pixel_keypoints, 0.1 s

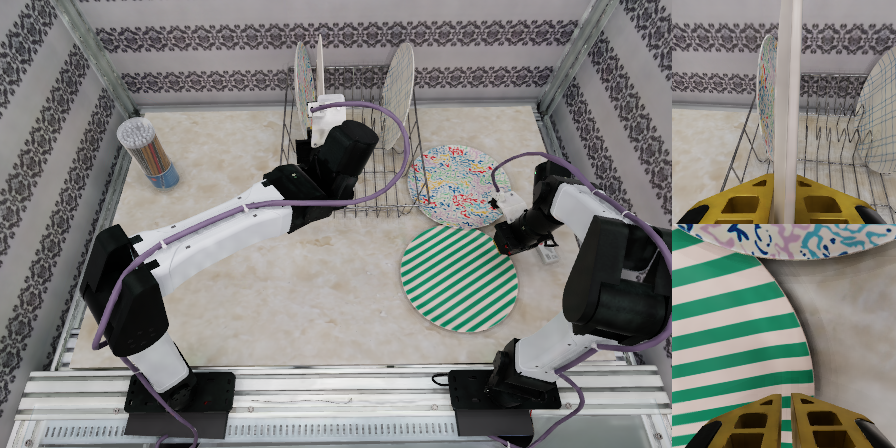R 369 47 892, -8 37 92, 94 -28 20, 3. L -24 -168 736, -12 -67 74, 99 -9 8, 4. Camera 849, -1 -50 -87

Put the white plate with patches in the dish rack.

R696502500664533501671531499 L495390535496332523486333526
